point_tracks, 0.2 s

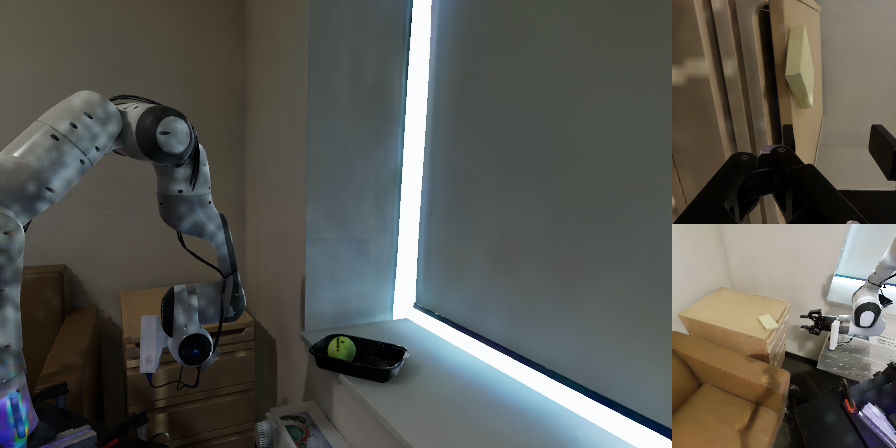R -440 294 1291, -42 9 90, 0 -99 10, 58. Camera 530, 2 -99 -13
0: (182.9, 335.3, 1.182)
1: (177.2, 344.3, 1.287)
2: (178.3, 315.6, 1.295)

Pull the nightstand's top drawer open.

0: (174.5, 373.4, 1.227)
1: (169.4, 365.3, 1.341)
2: (170.2, 339.0, 1.325)
